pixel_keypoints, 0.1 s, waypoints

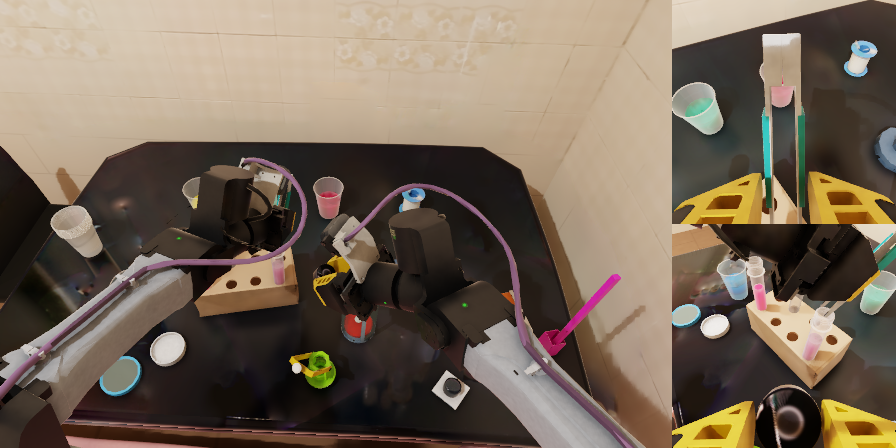R -12 74 630, -75 -5 66, 53 -65 55, 30. L -99 -19 736, 34 -26 91, 92 30 -26, 19. Camera 788, 0 -64 -77

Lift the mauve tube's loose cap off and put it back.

R560591498488581512496567486 L406510498455486497432475498
